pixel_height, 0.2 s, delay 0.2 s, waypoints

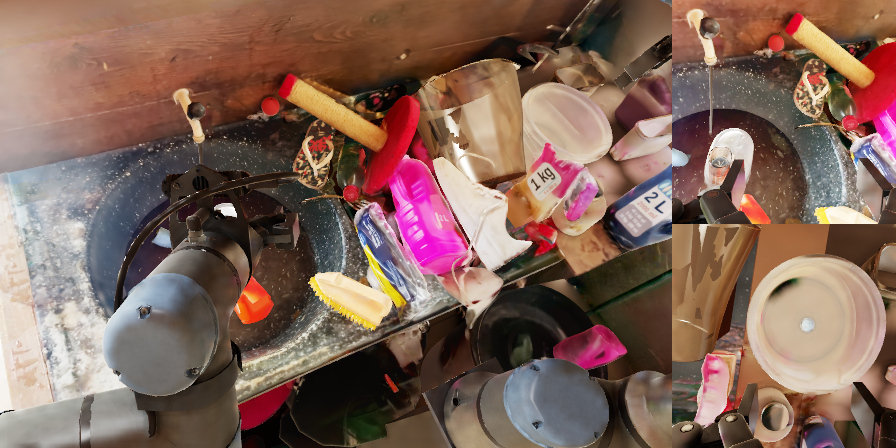R 654 501 639, -1 99 17, 82 -9 57, 64. L 2 559 306, 18 67 72, 96 -28 2, 77. Camera 982, 18 86 47, 98 -21 0

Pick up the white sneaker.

R633076481500500500501 L265217456518524523501
